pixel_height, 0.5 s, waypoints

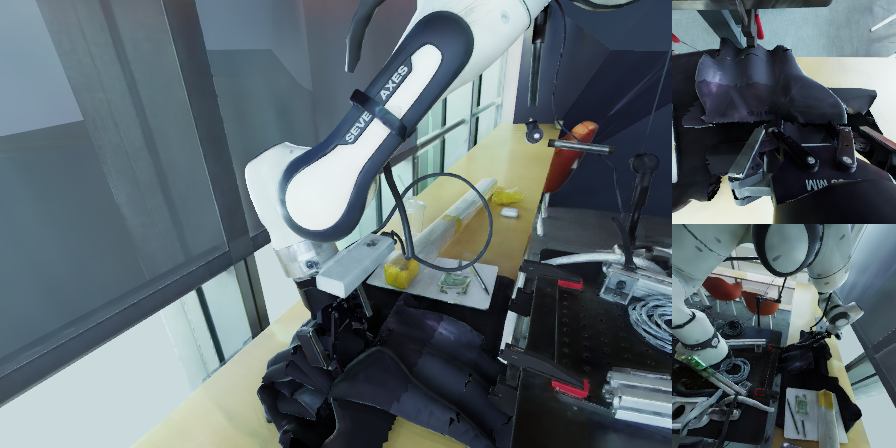R -11 411 386, 28 94 -21, -55 -2 -83, 74. Camera 515, -4 41 91, 100 9 0

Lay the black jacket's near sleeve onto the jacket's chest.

R344369077504497504460
